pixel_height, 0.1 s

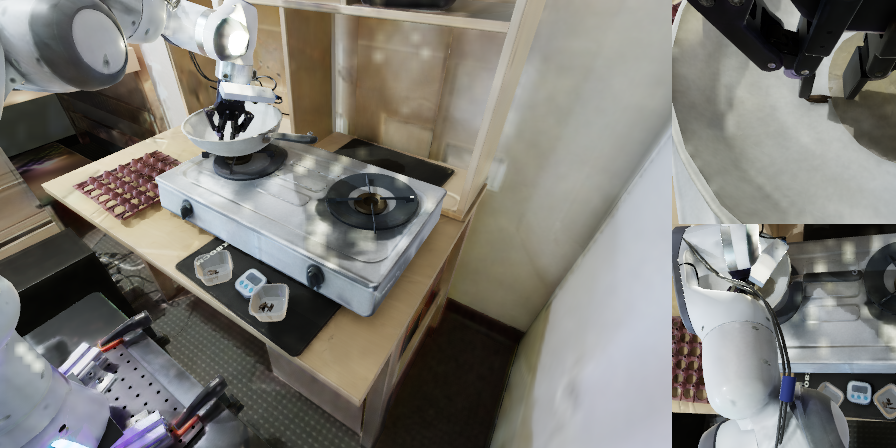R -314 451 883, -27 95 -15, 80 31 52, 28. Camera 624, 0 65 76, 100 1 0

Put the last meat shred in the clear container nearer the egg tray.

R226141175498504497499
